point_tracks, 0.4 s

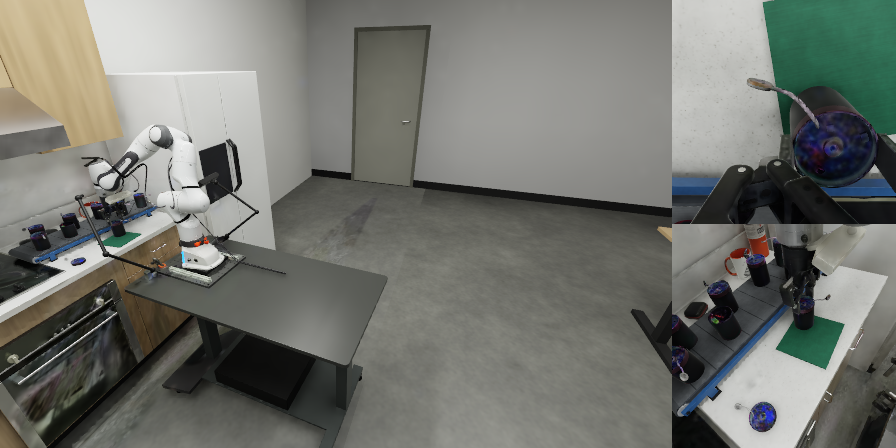R -1256 -12 1829, -1 90 44, -36 41 -84, 60. Camera 1081, 0 -89 -45
0: (109.4, 202.3, 1.775)
1: (122.3, 219.0, 1.862)
2: (109.1, 224.7, 1.795)

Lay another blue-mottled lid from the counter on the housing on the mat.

0: (109.4, 202.3, 1.775)
1: (123.7, 218.4, 1.869)
2: (107.7, 225.3, 1.789)
